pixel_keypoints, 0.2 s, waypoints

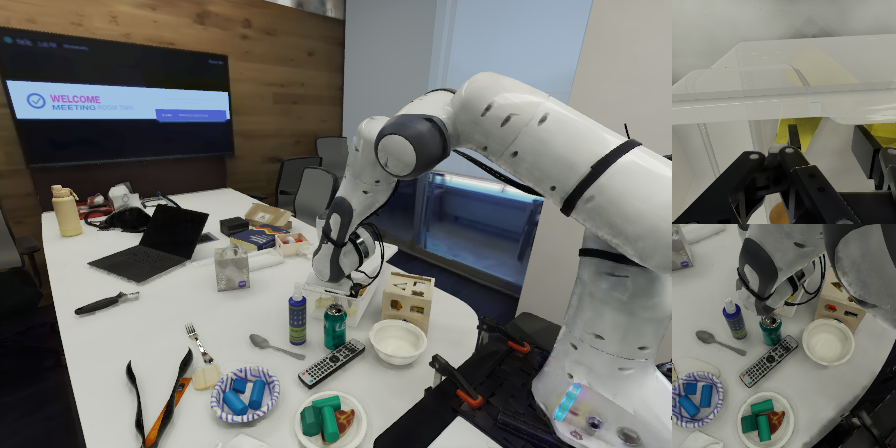R 25 257 1074, 12 84 53, -90 -13 41, 44. Camera 637, 2 -94 -33

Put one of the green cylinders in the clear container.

R501556461514602462497595464
